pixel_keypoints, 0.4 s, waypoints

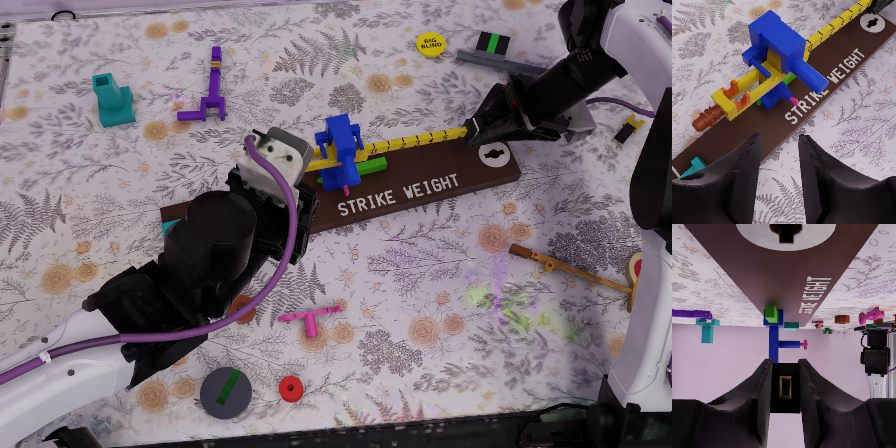R 192 -123 847, -58 45 68, 25 89 -38, 20. L -41 -32 709, 46 -62 64, 87 44 -21, 26. Camera 813, -1 -42 -91

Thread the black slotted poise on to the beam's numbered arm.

R707287497635357492640376501 L406562500484474500445445501
